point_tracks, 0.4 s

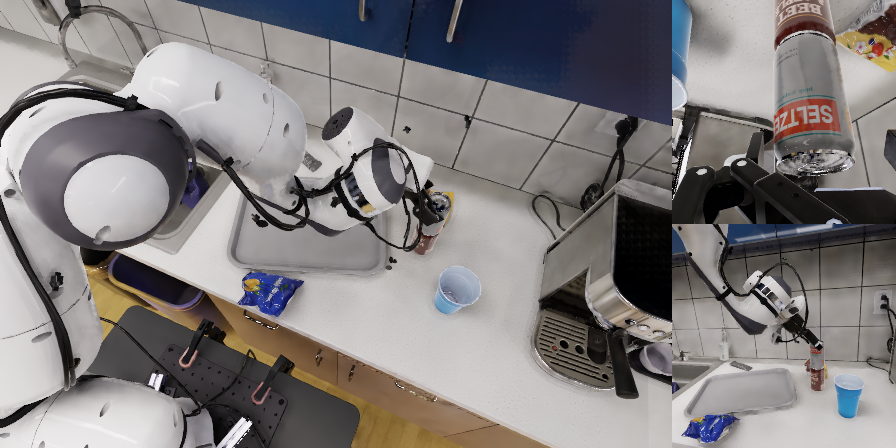R 222 -46 841, 65 34 68, -11 -84 53, 87. Camera 1003, 0 -54 -84
0: (407.2, 180.8, 0.759)
1: (441.1, 223.3, 0.812)
2: (429.2, 184.7, 0.869)

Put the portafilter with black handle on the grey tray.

0: (393.3, 167.4, 0.665)
1: (435.1, 209.2, 0.727)
2: (413.3, 168.8, 0.781)
